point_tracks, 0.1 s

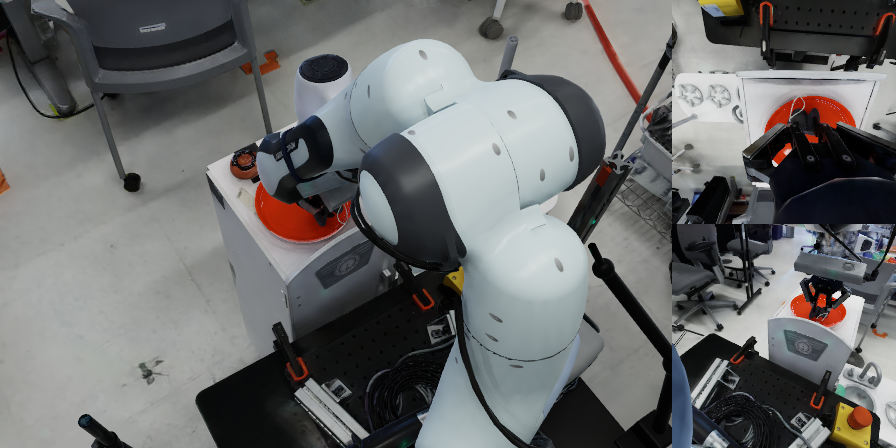R -16 -31 1249, 0 54 84, -80 50 -32, 27. Camera 1068, 0 -55 -84
0: (325.8, 165.5, 1.148)
1: (337.4, 200.2, 1.257)
2: (316.2, 213.2, 1.242)

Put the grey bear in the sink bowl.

0: (332.6, 141.1, 1.099)
1: (337.6, 183.4, 1.203)
2: (328.1, 188.9, 1.196)
